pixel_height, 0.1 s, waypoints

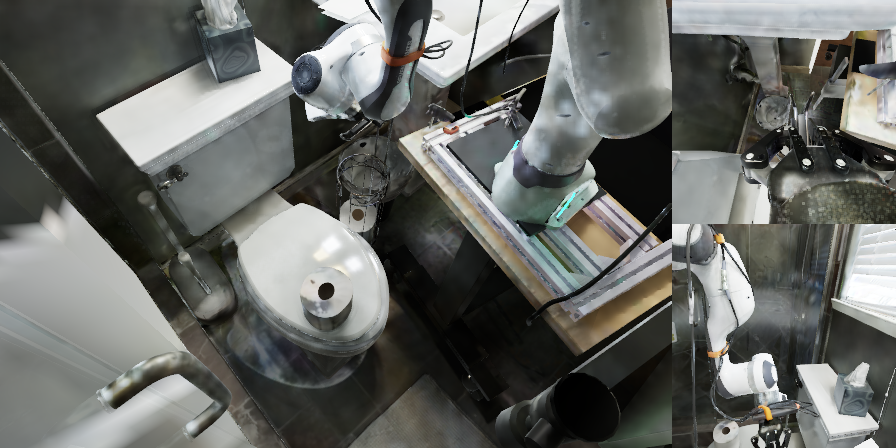R 92 766 797, 43 76 49, 73 3 -68, 26. Camera 1161, 0 85 53, 100 0 0

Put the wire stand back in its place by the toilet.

R379138327497500499474
